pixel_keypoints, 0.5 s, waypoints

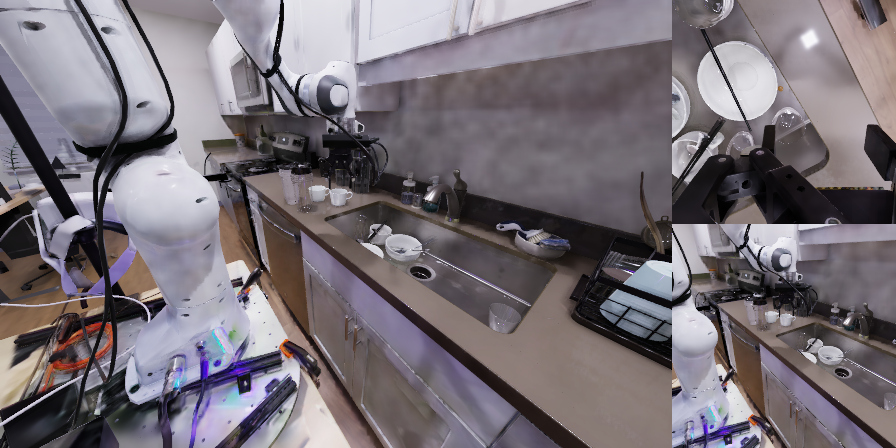R 14 -131 738, 0 88 48, -100 3 -7, 67. Camera 412, -1 -89 -45

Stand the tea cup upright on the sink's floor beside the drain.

R553454431552504446539507425
